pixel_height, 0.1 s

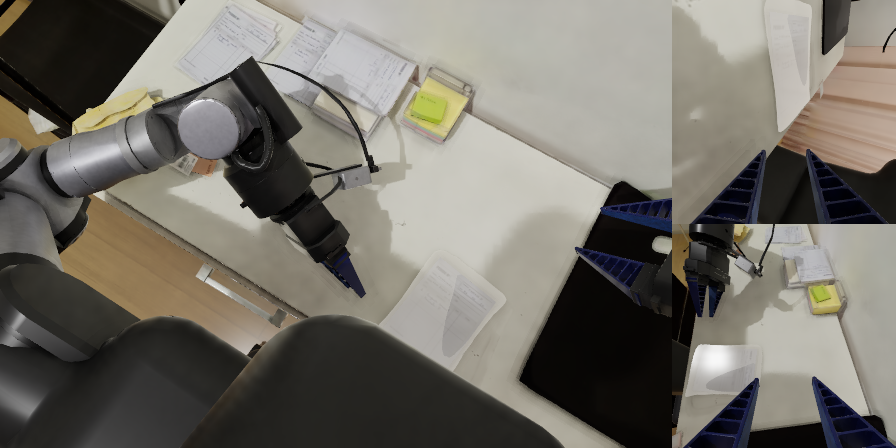R 283 495 111, -58 69 44, 60 0 80, 54. L 24 641 68, 59 53 -61, 38 -85 -37, 42. Camera 699, 0 97 23, 100 0 0

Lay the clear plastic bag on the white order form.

R597231204500500500501 L348257094501500500518
